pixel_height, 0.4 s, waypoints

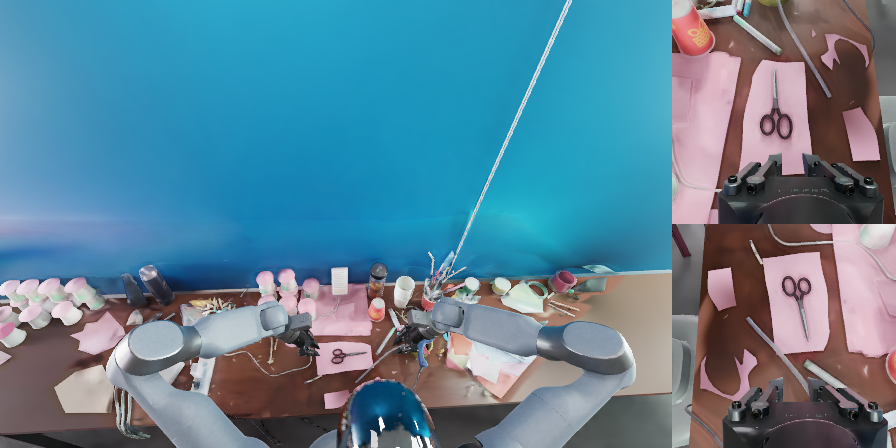R 211 1124 457, -42 91 2, 3 -1 100, 26. L -63 1122 446, 42 91 3, 8 0 -100, 23. Camera 1250, 0 72 69, 100 0 0

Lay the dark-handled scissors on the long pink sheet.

done
